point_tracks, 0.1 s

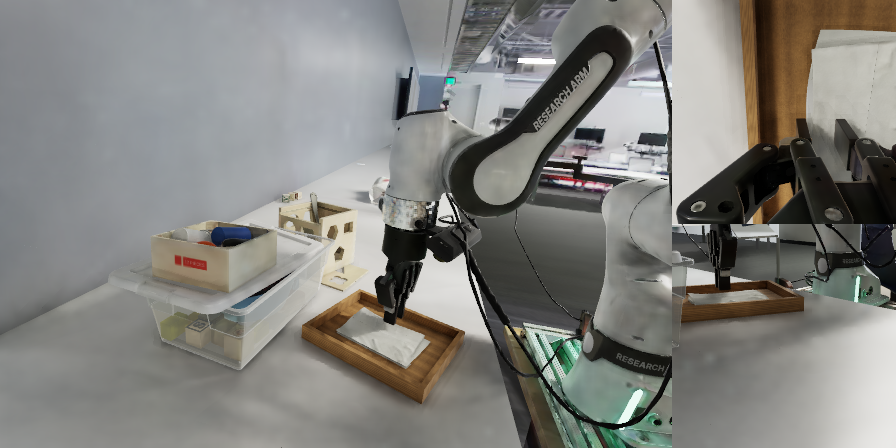R 104 160 628, -8 95 30, -59 19 -78, 25. Camera 368, 8 -95 -30
0: (403.7, 251.1, 0.592)
1: (399.9, 308.5, 0.645)
2: (388.2, 318.4, 0.610)

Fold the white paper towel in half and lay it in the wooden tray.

0: (409.1, 224.2, 0.577)
1: (410.3, 281.6, 0.646)
2: (387.6, 298.4, 0.579)
